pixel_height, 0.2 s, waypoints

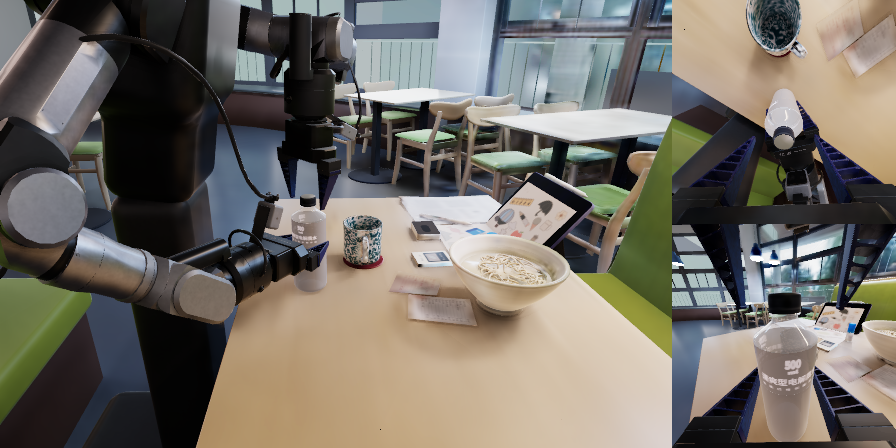R -49 366 783, 55 0 83, 83 0 -55, 67. L -54 277 774, 0 100 0, 66 0 -75, 89. Camera 468, 0 39 92, 100 0 0

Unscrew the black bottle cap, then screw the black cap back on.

R312240102500500500459 L307198191500500500457
